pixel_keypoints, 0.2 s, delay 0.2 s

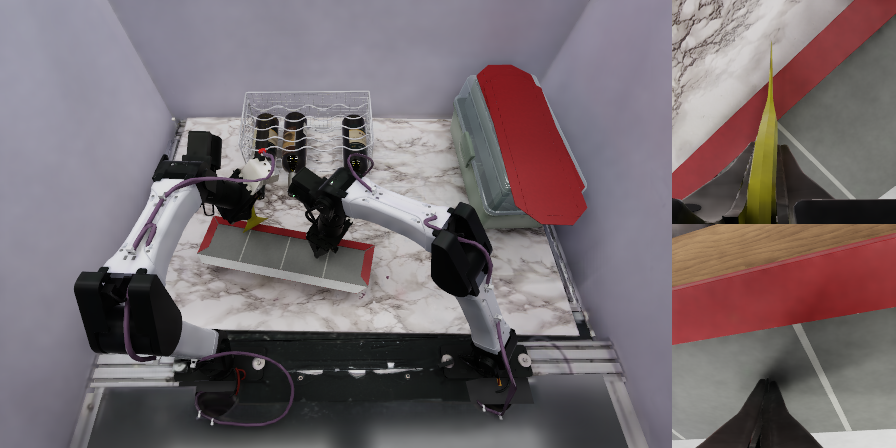R -40 68 845, -10 44 89, 85 50 -15, 0. L -210 -28 818, 42 12 90, 57 74 -36, 7. Camera 852, 0 -49 -87

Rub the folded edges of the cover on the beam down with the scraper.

R487515512481542510488549510 L370465477412482480408473477
